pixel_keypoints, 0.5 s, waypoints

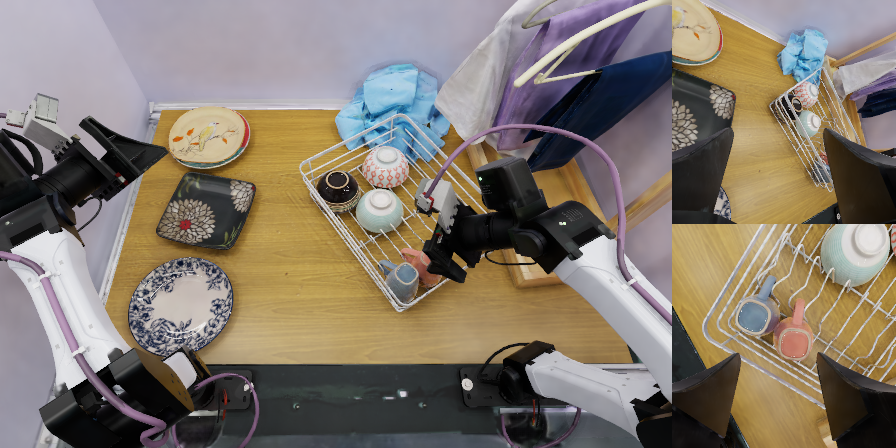R 182 46 732, -60 12 79, 39 -83 41, 70. L -314 -106 666, 38 -64 67, 72 -25 -65, 86. Camera 853, 0 -49 -87

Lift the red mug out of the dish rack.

R665522522599563525618502528 L253470500325385497297421502
